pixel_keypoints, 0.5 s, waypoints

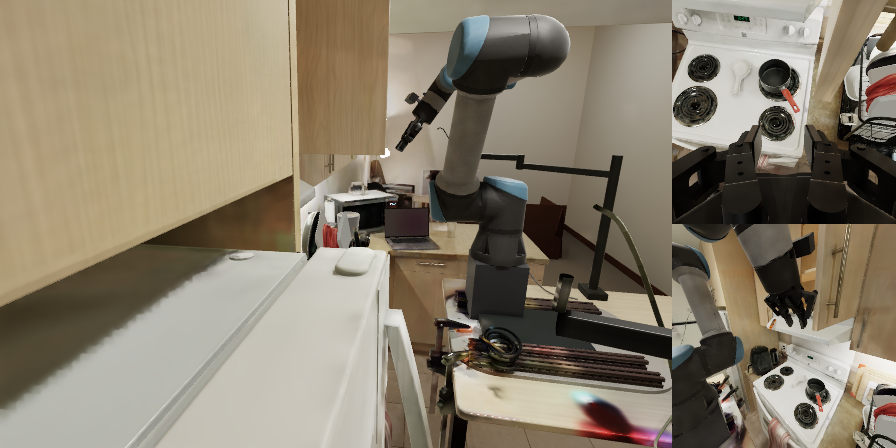R 224 -267 1327, -56 80 21, 1 -24 97, 35. Camera 883, 0 -97 -26

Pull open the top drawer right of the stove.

R560405427543458445546454438
